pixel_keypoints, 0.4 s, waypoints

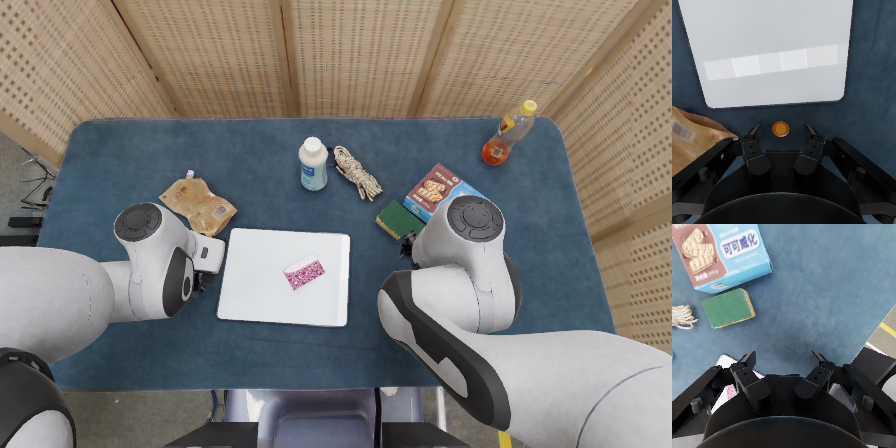R 170 104 763, -1 34 94, 51 81 -29, 85. L -310 113 858, -4 36 93, -12 93 -36, 66. Camera 877, 3 -36 -93

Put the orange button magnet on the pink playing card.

R598553496566542497597610495 L352549511364599509374542511
